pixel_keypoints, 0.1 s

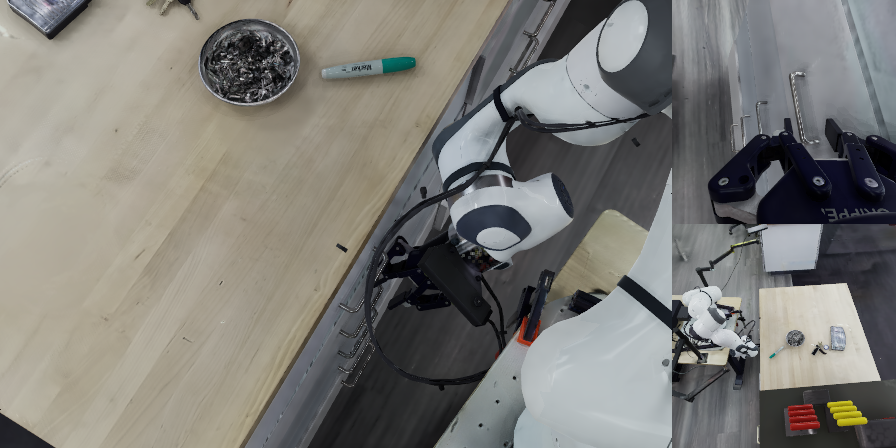R 79 112 1358, -69 45 56, -66 -71 -25, 44. Camera 1057, 0 -37 -93

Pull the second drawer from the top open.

R609562498567631497540588497
